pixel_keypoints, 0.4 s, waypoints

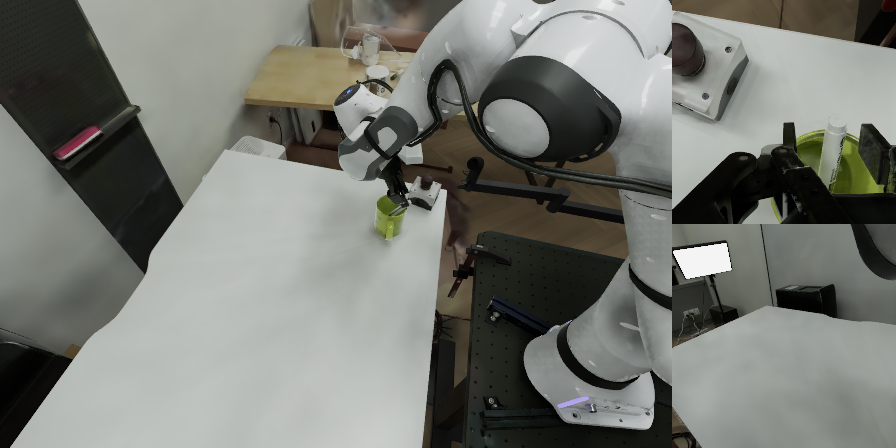R 187 -73 957, 49 58 65, -8 78 -62, 42. Camera 830, 0 -62 -78

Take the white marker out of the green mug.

R552422505567456503568477508
